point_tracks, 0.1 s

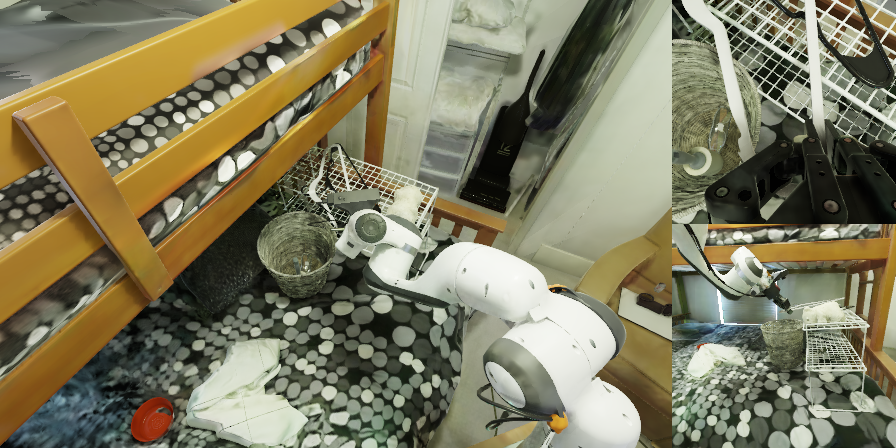R 66 6 1115, -4 -1 100, 99 -12 4, 11. Camera 1213, 0 -67 -74
0: (360.8, 226.7, 0.995)
1: (351.8, 226.5, 1.114)
2: (361.4, 225.3, 1.116)

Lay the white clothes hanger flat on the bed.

0: (361.2, 245.1, 0.967)
1: (356.0, 240.2, 1.087)
2: (362.5, 239.9, 1.087)
